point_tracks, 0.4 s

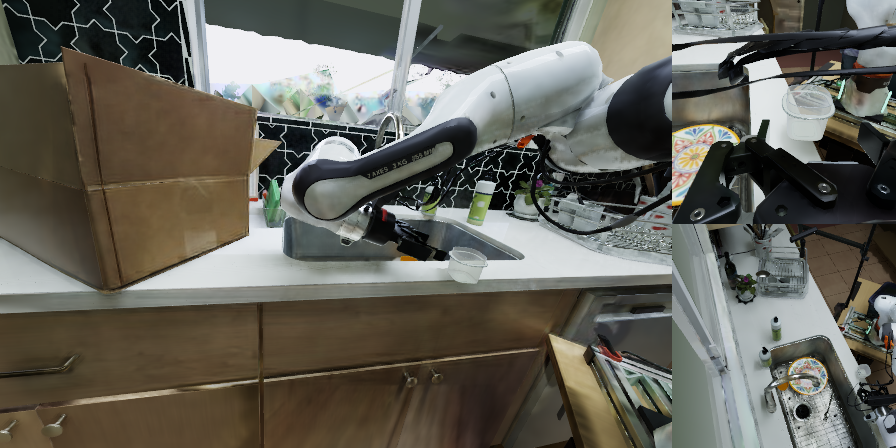R 218 50 507, 94 33 11, 0 33 -94, 88. Camera 510, 10 -94 -33
0: (385.6, 229.0, 0.493)
1: (426.5, 237.4, 0.558)
2: (446.6, 258.7, 0.456)

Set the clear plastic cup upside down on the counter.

0: (413.9, 238.0, 0.501)
1: (452.2, 246.8, 0.562)
2: (475.9, 269.5, 0.460)
